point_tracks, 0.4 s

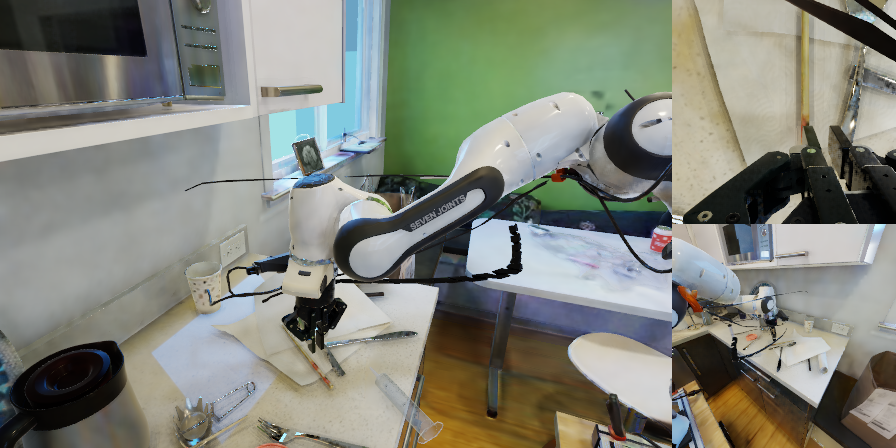R -41 240 760, -2 91 42, 86 -20 47, 15. Camera 556, 0 -93 -36
0: (315.2, 294.0, 0.709)
1: (307.9, 346.8, 0.751)
2: (323.1, 340.7, 0.768)

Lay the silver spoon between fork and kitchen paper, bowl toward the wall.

0: (317.6, 268.2, 0.741)
1: (310.6, 321.6, 0.778)
2: (325.7, 316.7, 0.794)
